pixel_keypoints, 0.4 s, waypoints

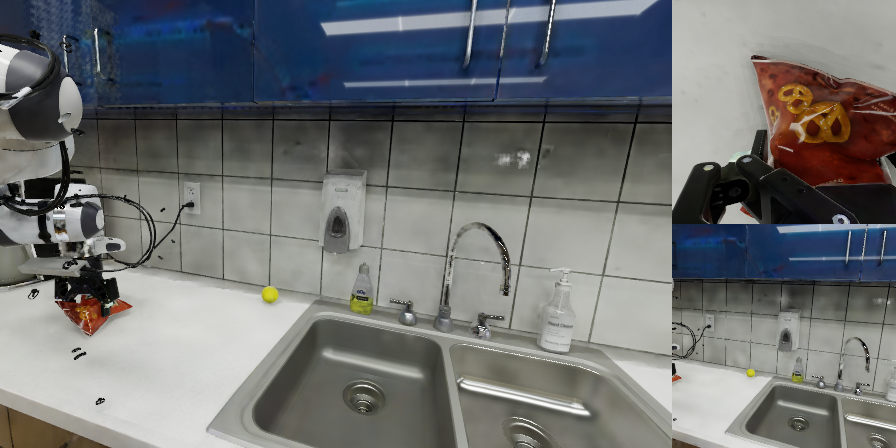R -655 243 763, -5 99 16, -100 -5 1, 87. Camera 425, 6 -99 -16

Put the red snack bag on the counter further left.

R247515473269584472233579474
